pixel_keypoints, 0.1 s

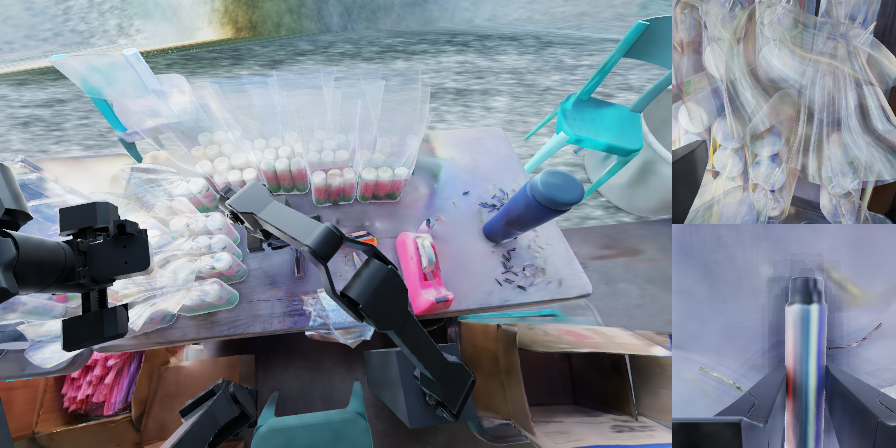R -102 43 667, 25 25 94, 96 -20 -20, 15. L -328 80 405, -10 26 96, 27 94 -22, 86. Camera 635, 0 -45 -89

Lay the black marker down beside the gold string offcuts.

R440510503453528504470523500 L222565500
